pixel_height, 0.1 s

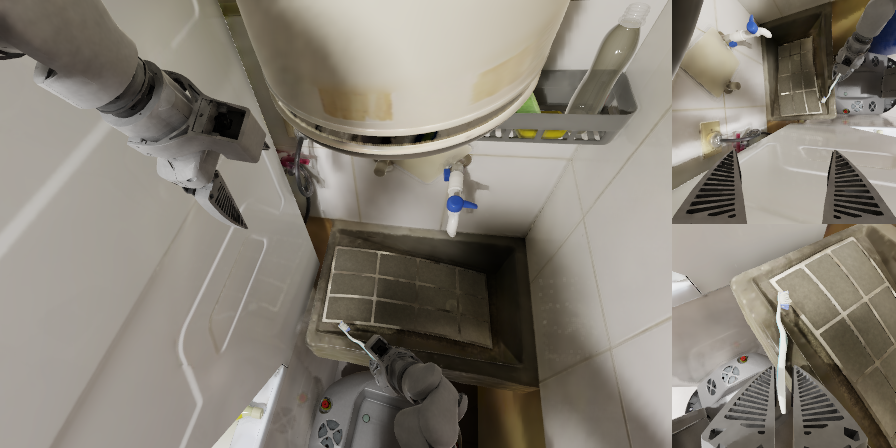R -23 963 208, -30 88 36, 71 -5 70, 21. L -187 394 347, 10 94 31, -27 33 -91, 119. Camera 978, -11 83 55, 99 14 0

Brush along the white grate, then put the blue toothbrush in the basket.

R377359013500500501499 L251185585500500500499
